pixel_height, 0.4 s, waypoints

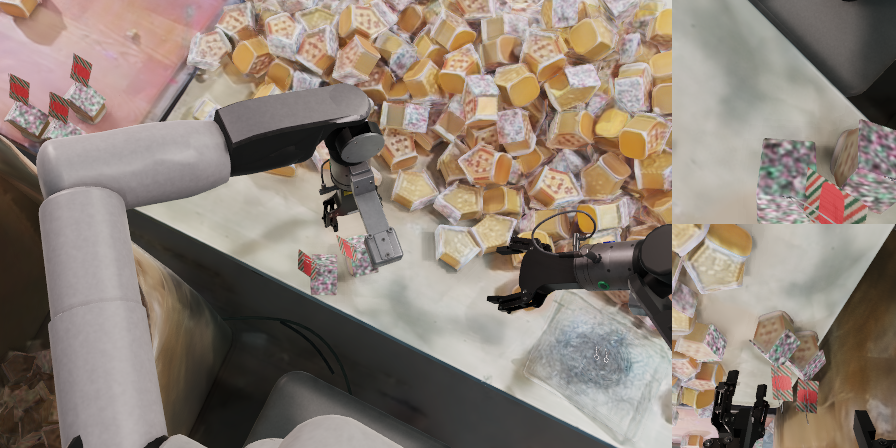R 233 891 224, -57 81 16, -26 0 -96, 65. L 28 1012 350, 4 99 -12, -95 0 -33, 56. Camera 1101, 0 95 32, 100 0 0

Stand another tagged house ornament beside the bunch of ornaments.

R502275211500500500501 L357220088503509501502
